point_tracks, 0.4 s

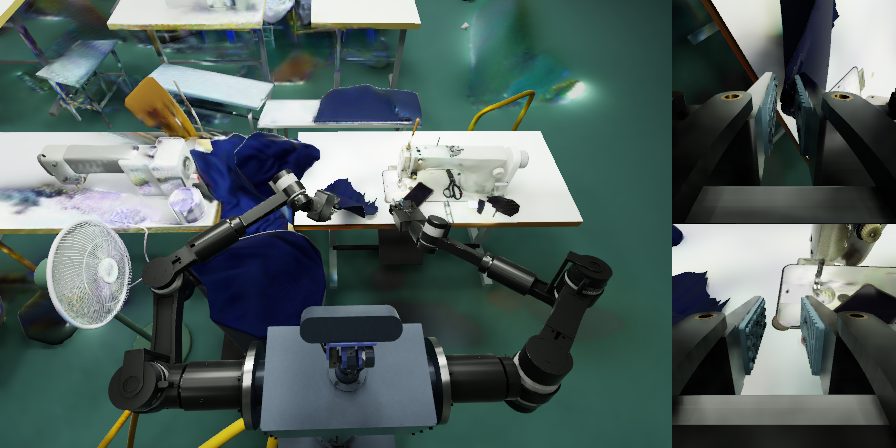R 240 -84 1395, -10 -44 89, 99 -8 8, 25. L -5 -56 1285, 25 0 97, 38 -92 -10, 12. Camera 1234, 2 -55 -84
0: (406.7, 215.2, 1.288)
1: (392.5, 202.6, 1.394)
2: (403.8, 201.8, 1.397)
10: (325.2, 206.7, 1.169)
11: (336.4, 204.0, 1.283)
12: (333.0, 212.2, 1.287)

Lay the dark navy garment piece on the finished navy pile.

0: (406.7, 215.3, 1.289)
1: (392.2, 202.6, 1.394)
2: (404.1, 201.8, 1.397)
10: (306.5, 188.6, 1.060)
11: (319.2, 196.5, 1.175)
12: (316.0, 201.7, 1.174)
